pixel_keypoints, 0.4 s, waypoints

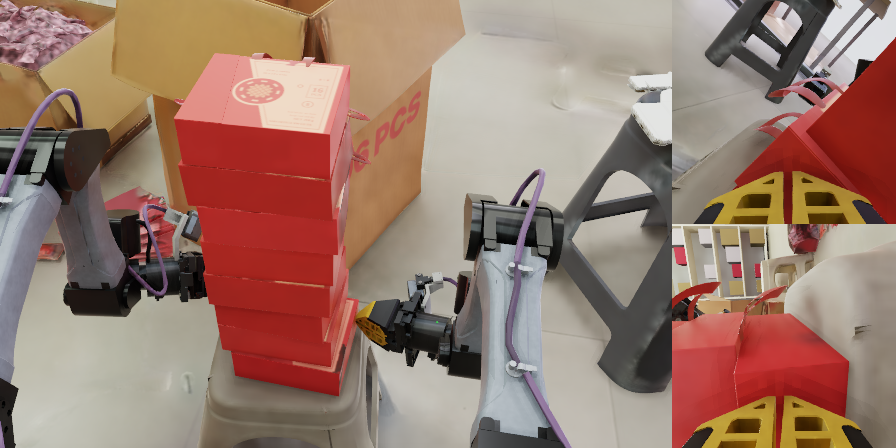R 43 146 988, -91 -15 39, 14 77 62, 0. L -154 73 980, 95 -4 30, 31 6 -95, 0. Camera 618, 1 -74 -68

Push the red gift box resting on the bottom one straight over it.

R602667500527636501528650500 L330584506410581502409579502
